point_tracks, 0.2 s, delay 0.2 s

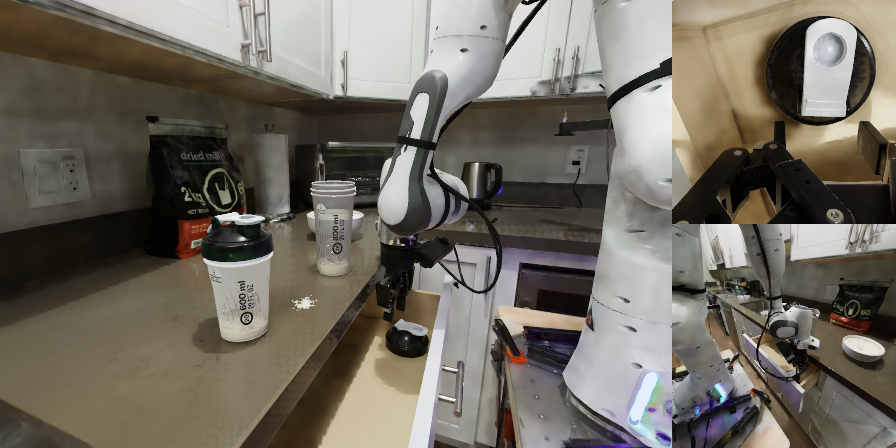R 133 199 742, 0 97 24, -59 20 -78, 57. Camera 261, 0 -97 -23
0: (397.2, 262.1, 0.713)
1: (402.3, 305.5, 0.772)
2: (387.0, 319.2, 0.712)

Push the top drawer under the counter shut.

0: (418.5, 213.8, 0.715)
1: (416.6, 265.5, 0.758)
2: (406.4, 270.1, 0.691)
